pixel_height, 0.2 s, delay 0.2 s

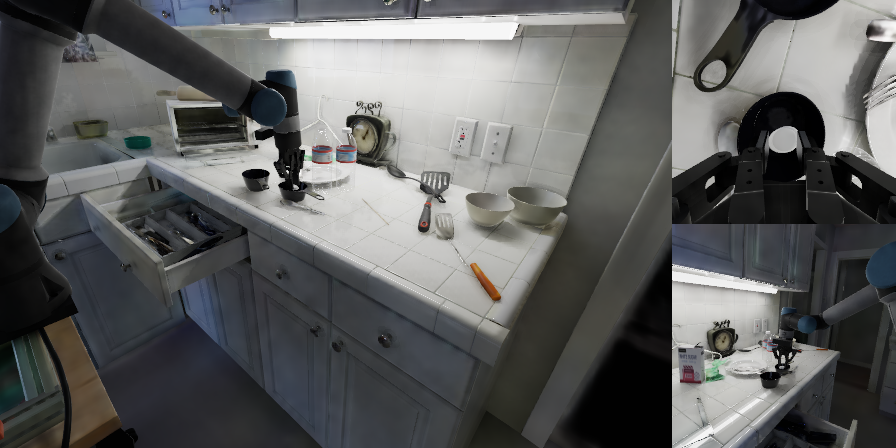R -122 353 928, 6 100 4, 44 -6 90, 25. Camera 620, 1 47 88, 100 -2 0

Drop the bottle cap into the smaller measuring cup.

R293182265500500500511
